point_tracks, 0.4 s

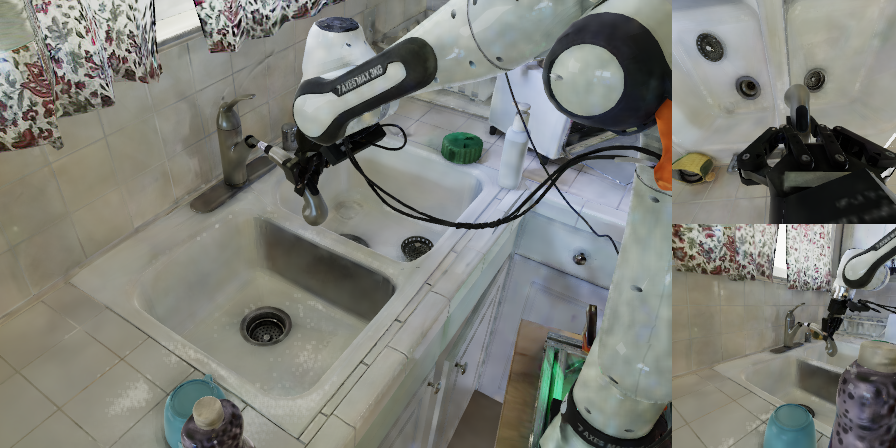R -60 -77 1089, -18 67 72, -66 46 -60, 35. Camera 733, 0 -78 -62
0: (315.1, 138.2, 1.003)
1: (315.4, 179.9, 1.106)
2: (296.4, 191.4, 1.073)

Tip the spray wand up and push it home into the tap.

0: (302.2, 86.7, 0.957)
1: (307.3, 143.6, 1.040)
2: (299.8, 147.7, 1.028)
